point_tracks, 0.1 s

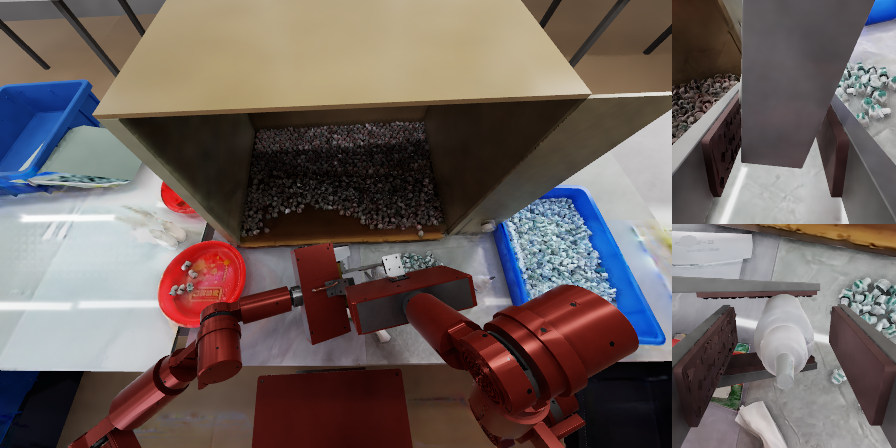R 89 102 473, -8 -1 100, 98 -20 8, 46. L 90 104 489, 91 -14 38, 21 97 -15, 31. Base. Camera 589, -2 -45 -89
0: (402.5, 293.5, 0.353)
1: (364.5, 278.7, 0.470)
2: (396.6, 271.4, 0.475)
10: (325.4, 288.7, 0.443)
11: (382.6, 286.7, 0.485)
12: (376.7, 262.1, 0.493)
base: (0.000, 0.000, 0.000)

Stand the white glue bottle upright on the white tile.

0: (407.9, 296.8, 0.333)
1: (367.0, 282.6, 0.450)
2: (399.6, 273.7, 0.455)
10: (325.4, 288.7, 0.443)
11: (382.5, 286.2, 0.485)
12: (376.8, 262.6, 0.493)
